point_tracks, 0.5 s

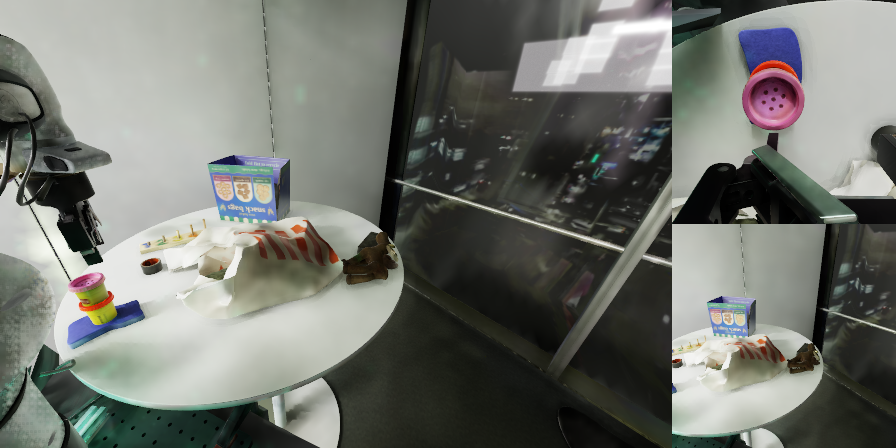R -481 56 485, -4 88 48, -63 -40 67, 73. Camera 426, 4 -90 -43
0: (66.1, 196.1, 0.427)
1: (95.0, 263.6, 0.454)
2: (96.9, 241.6, 0.516)

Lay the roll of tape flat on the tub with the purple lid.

0: (127.8, 202.5, 0.580)
1: (145.2, 253.4, 0.601)
2: (142.1, 238.6, 0.664)
